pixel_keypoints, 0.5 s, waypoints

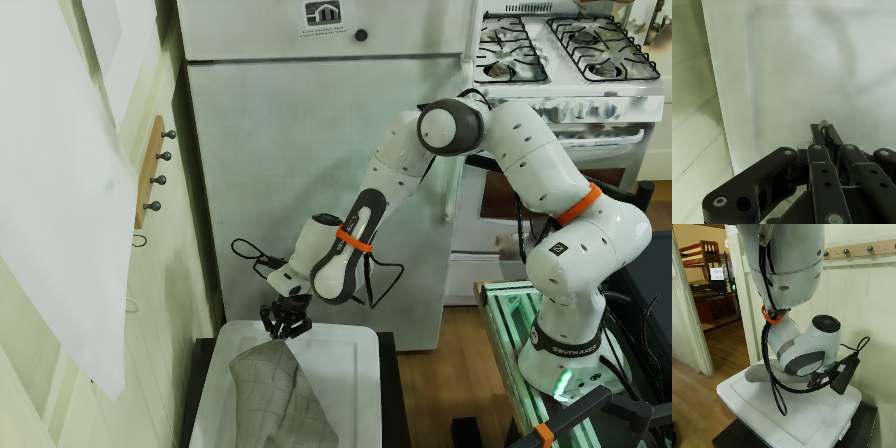R -144 280 1579, -37 85 38, 93 31 20, 8. Camera 1460, 0 -76 -65

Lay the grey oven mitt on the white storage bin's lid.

R458631496438692495446694494
